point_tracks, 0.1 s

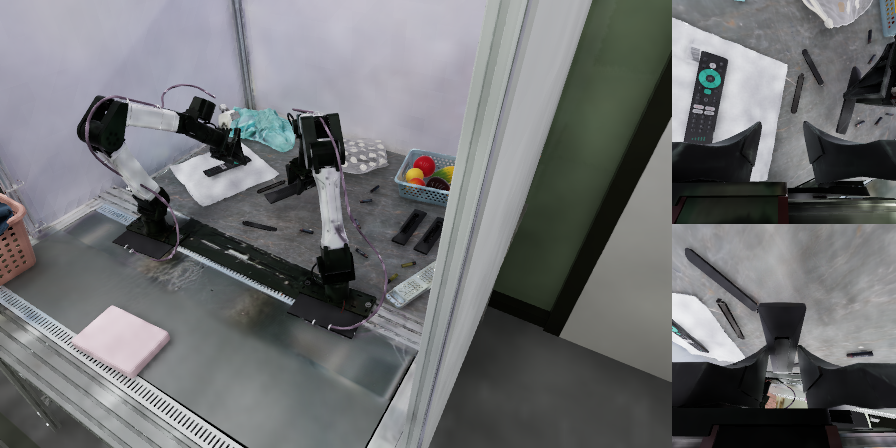R -128 -124 1466, -11 64 76, 56 67 -48, 44. L -333 -216 1507, 63 23 74, 73 13 -67, 69. Camera 902, 0 -77 -64
0: (298.3, 158.6, 1.375)
1: (291.8, 180.0, 1.482)
2: (301.8, 192.3, 1.451)
10: (206.8, 147.0, 1.419)
11: (244.9, 160.4, 1.477)
12: (229.5, 159.4, 1.537)

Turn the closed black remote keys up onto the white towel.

0: (301.6, 155.7, 1.368)
1: (290.5, 173.9, 1.471)
2: (293.5, 178.8, 1.466)
10: (207.7, 144.2, 1.416)
11: (247.6, 156.1, 1.449)
12: (235.4, 161.3, 1.520)
